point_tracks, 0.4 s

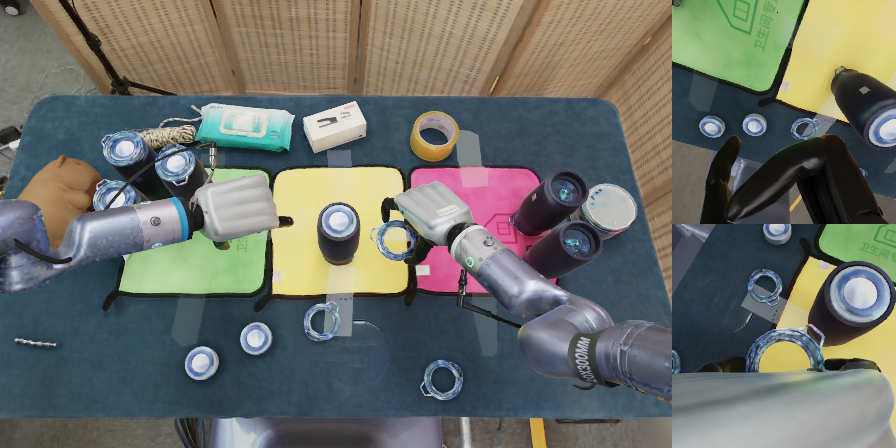R 104 24 712, -41 51 75, -43 -84 34, 68, tips -10 88 128, -20 143 143, -27 81 91, -40 84 74, -56 80 64. L -129 13 683, 8 53 85, 93 -34 13, 86, tips 21 76 136, 33 148 144, 34 79 85, 49 83 74, 61 81 59. Camera 865, 0 -35 -94
0: (442.7, 197.8, 0.622)
1: (412.1, 261.7, 0.697)
2: (386.6, 216.2, 0.727)
3: (-0.010, 0.088, 0.128)
4: (-0.020, 0.143, 0.143)
5: (-0.027, 0.081, 0.091)
6: (-0.040, 0.084, 0.074)
7: (-0.056, 0.080, 0.064)
10: (233.7, 186.3, 0.582)
11: (286.4, 220.7, 0.690)
12: (222.3, 243.6, 0.677)
13: (0.021, 0.076, 0.136)
14: (0.033, 0.148, 0.144)
15: (0.034, 0.079, 0.085)
16: (0.049, 0.083, 0.074)
17: (0.061, 0.081, 0.059)

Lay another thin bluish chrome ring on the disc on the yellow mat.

0: (439.6, 188.9, 0.614)
1: (406.7, 250.8, 0.692)
2: (384.9, 211.7, 0.717)
3: (-0.010, 0.087, 0.129)
10: (233.4, 186.5, 0.582)
11: (288.2, 220.1, 0.691)
12: (219.8, 244.5, 0.676)
